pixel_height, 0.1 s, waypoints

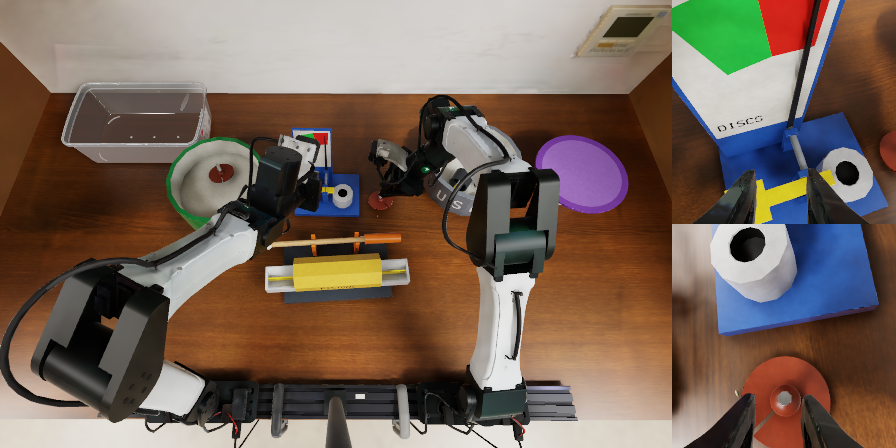R 110 730 396, -58 81 -9, 16 22 96, 25. L -57 647 384, 28 62 73, 95 -6 -32, 26. Camera 785, 0 92 39, 100 0 0

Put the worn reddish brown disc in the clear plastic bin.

R395181096497538497501 L335183125490498496501
